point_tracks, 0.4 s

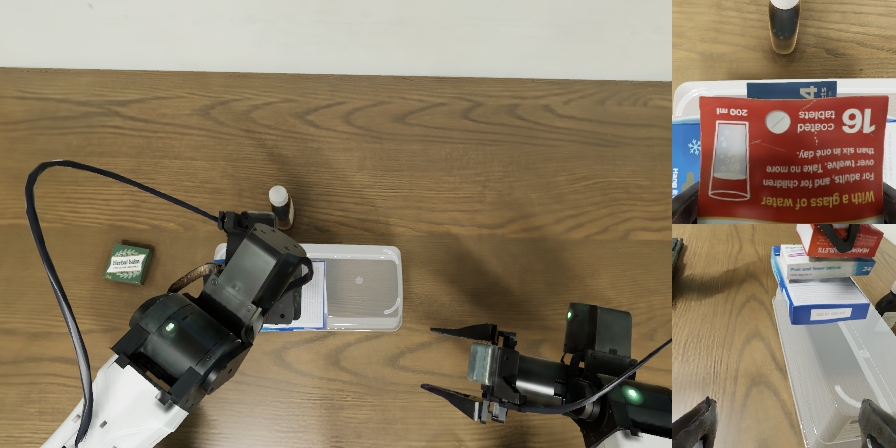R 129 173 562, -91 -11 41, 21 -95 21, 66. L -97 71 595, 3 -16 99, 100 2 -3, 64. Camera 765, 0 -34 -94
0: (538.9, 383.4, 0.514)
1: (430.8, 393.8, 0.553)
2: (442.0, 325.1, 0.571)
10: (243.1, 307.2, 0.476)
11: (294.9, 277.1, 0.593)
12: (233.5, 275.7, 0.596)

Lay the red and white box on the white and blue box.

0: (542.7, 379.0, 0.508)
1: (432.5, 388.1, 0.545)
2: (444.4, 319.4, 0.560)
10: (242.3, 311.7, 0.478)
11: (290.7, 280.1, 0.595)
12: (233.5, 279.3, 0.596)
